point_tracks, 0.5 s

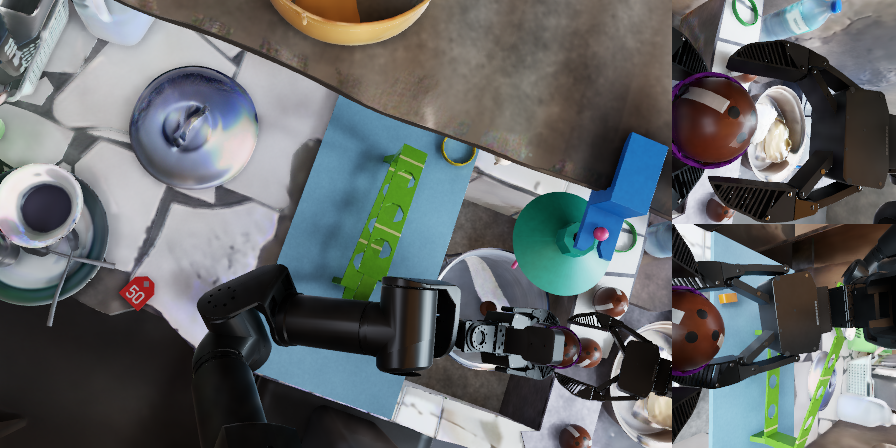R 355 195 992, -88 -22 43, 32 -93 17, 82. L 355 200 1025, 78 19 59, -14 98 -13, 60. Camera 1380, 12 -13 -98
0: (638.8, 369.7, 0.941)
1: (549.2, 376.8, 0.984)
2: (565.5, 315.2, 1.001)
10: (505.0, 339.3, 0.955)
11: (547.8, 369.5, 1.020)
12: (552.6, 321.0, 1.030)

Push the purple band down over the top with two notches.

0: (655.4, 373.8, 0.923)
1: (563.5, 380.9, 0.966)
2: (579.7, 318.1, 0.983)
10: (504.8, 339.2, 0.955)
11: (548.7, 356.7, 1.023)
12: (551.0, 333.2, 1.028)
